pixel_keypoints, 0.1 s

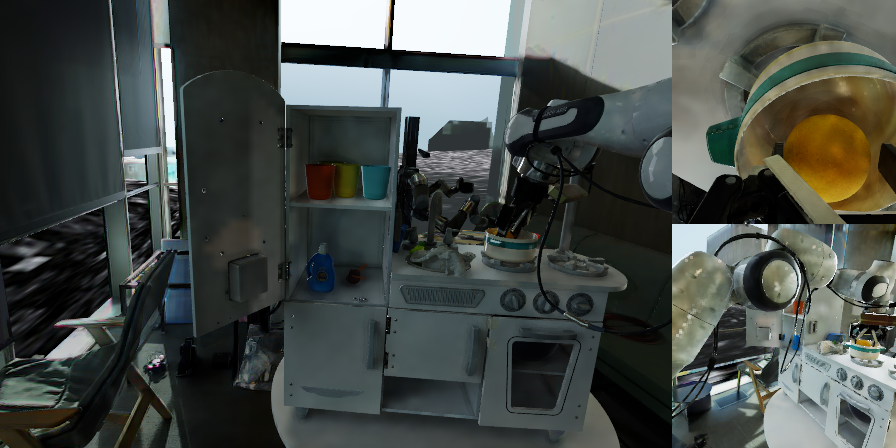R 432 38 991, -23 88 42, -76 11 -64, 71. Camera 313, 3 -97 -22

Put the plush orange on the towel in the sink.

R686464506675524509656531504
